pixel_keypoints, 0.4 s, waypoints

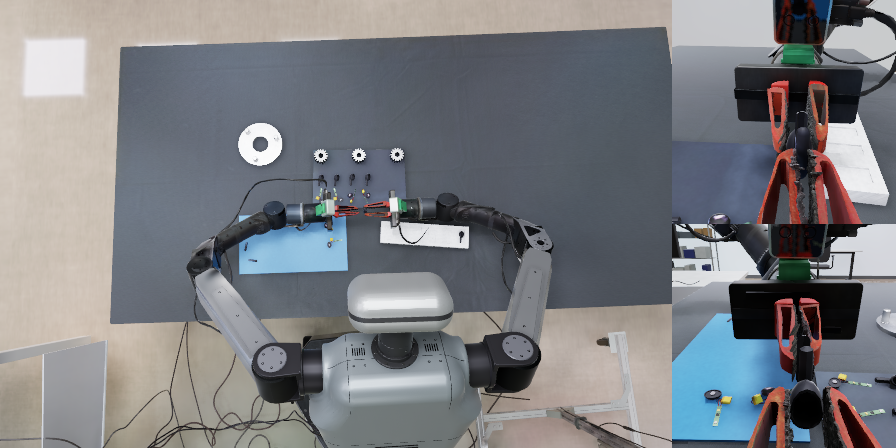R 94 -39 1406, -100 4 -1, -4 -99 12, 13. L 53 -38 1399, 100 -4 1, 5 99 -13, 4. Camera 1482, 0 -13 -99

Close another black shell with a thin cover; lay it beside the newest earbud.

R572478500531486501531475499 L478482499520484499519476498
